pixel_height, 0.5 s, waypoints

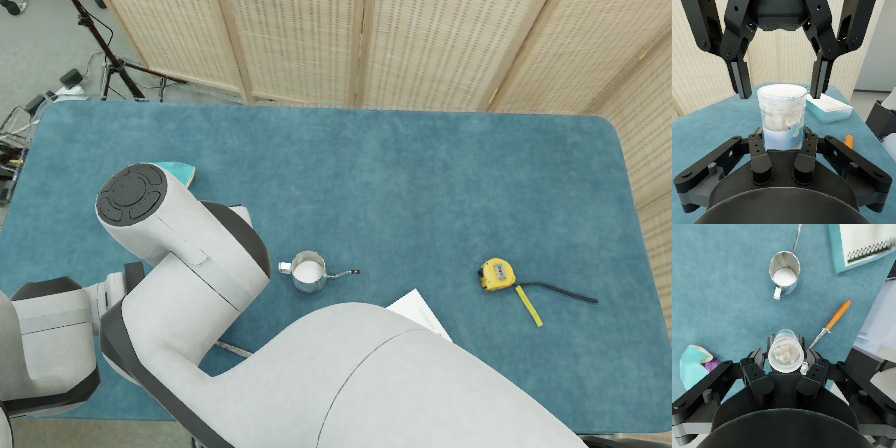R -180 687 165, 0 100 0, 25 0 -97, 73. L -176 756 163, 93 26 26, 27 0 -96, 51. Camera 856, 2 94 35, 100 -3 0

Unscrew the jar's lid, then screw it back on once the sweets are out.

R217276171500492500441 L228286100499499500460
